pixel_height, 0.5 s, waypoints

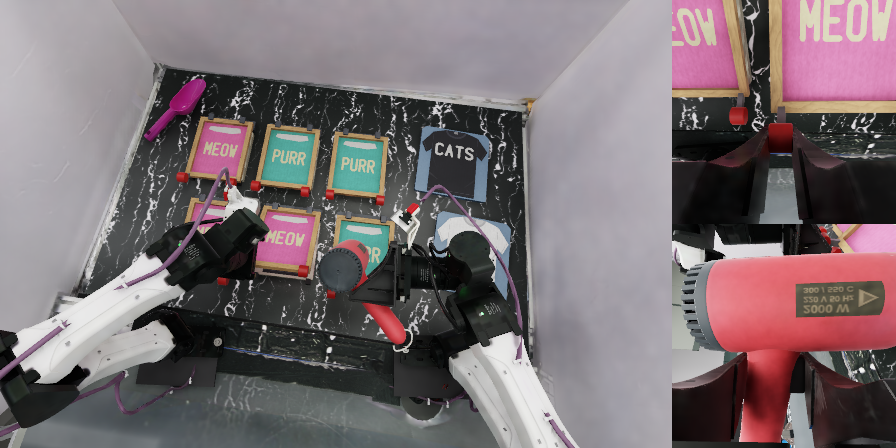R 47 607 71, -98 16 8, 17 94 31, 54. L -189 721 135, 3 95 32, 99 1 -12, 20. Camera 856, 1 95 30, 100 -1 0

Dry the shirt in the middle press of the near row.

R366284268502502499481 L249276094508500497497
